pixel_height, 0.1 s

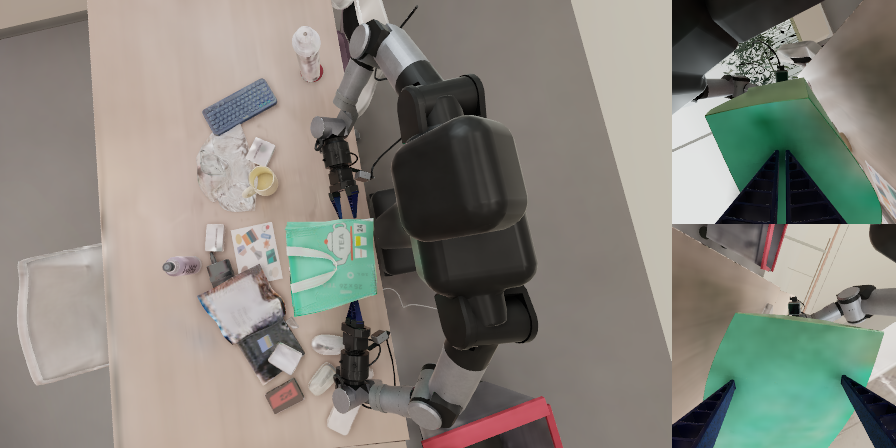R 39 942 119, 24 17 -96, 40 -91 -6, 100. L 62 942 -141, 7 6 100, -40 92 -3, 9. Camera 1094, 0 100 10, 100 0 0

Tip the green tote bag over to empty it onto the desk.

R349218158497504485499 L361298156506489485501
